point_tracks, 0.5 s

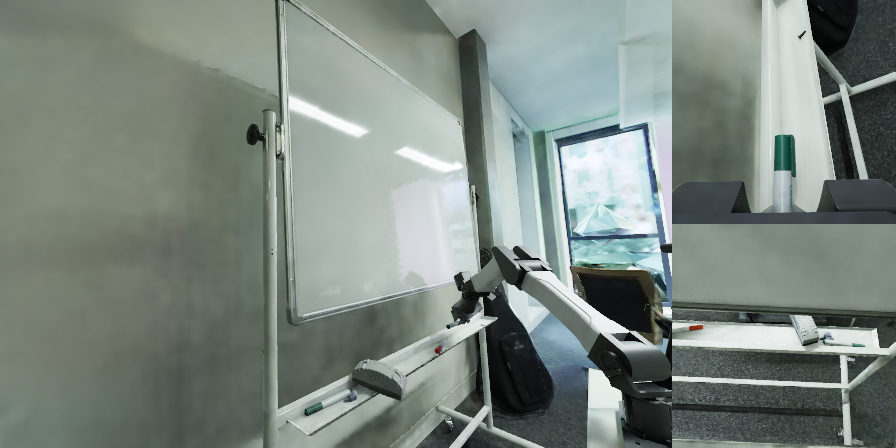R 501 406 1107, 24 64 73, 53 55 -65, 14. Camera 392, -3 -99 10
0: (459.9, 310.4, 1.019)
1: (453.8, 318.9, 1.118)
2: (460.5, 325.3, 1.096)

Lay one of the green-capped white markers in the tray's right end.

0: (462.2, 316.0, 1.029)
1: (456.6, 325.7, 1.122)
2: (460.6, 329.5, 1.109)
